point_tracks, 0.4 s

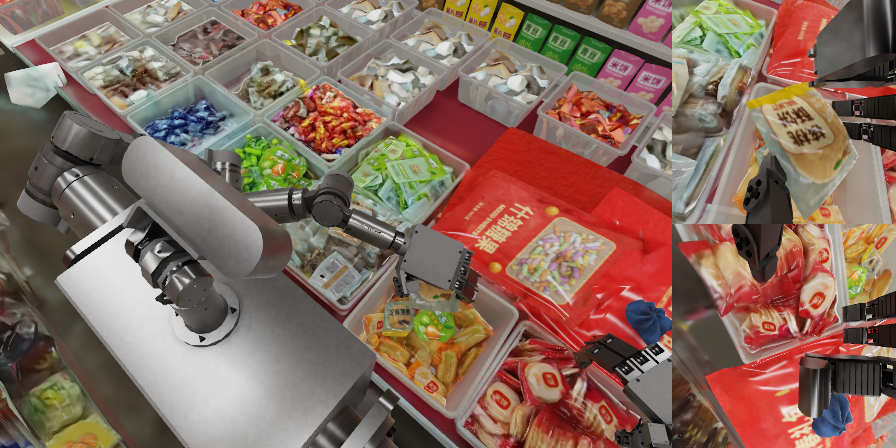R 491 306 705, -1 56 83, -8 83 -56, 102, tips -59 -38 150, -92 -154 147, -69 -175 144, -6 -90 65. L 201 125 868, -14 39 91, 99 -2 16, 84, tips -57 67 139, -83 172 130, -51 180 130, -11 105 33. Camera 1009, 0 -54 -84
0: (663.1, 383.4, 0.605)
1: (606.2, 363.5, 0.739)
2: (627.5, 438.4, 0.671)
3: (-0.059, -0.038, 0.150)
4: (-0.092, -0.154, 0.147)
5: (-0.069, -0.175, 0.144)
6: (-0.006, -0.090, 0.065)
10: (451.6, 266.0, 0.758)
11: (451.9, 281.2, 0.876)
12: (406.0, 283.3, 0.859)
13: (-0.057, 0.067, 0.139)
14: (-0.083, 0.172, 0.130)
15: (-0.051, 0.180, 0.130)
16: (-0.011, 0.105, 0.033)

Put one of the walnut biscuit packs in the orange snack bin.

0: (660.6, 383.5, 0.606)
1: (604.3, 362.6, 0.740)
2: (626.1, 439.0, 0.671)
3: (-0.059, -0.039, 0.150)
5: (-0.068, -0.175, 0.144)
10: (479.2, 298.6, 0.770)
11: (466.8, 309.8, 0.890)
12: (425.7, 309.7, 0.862)
13: (-0.058, 0.067, 0.139)
14: (-0.083, 0.173, 0.130)
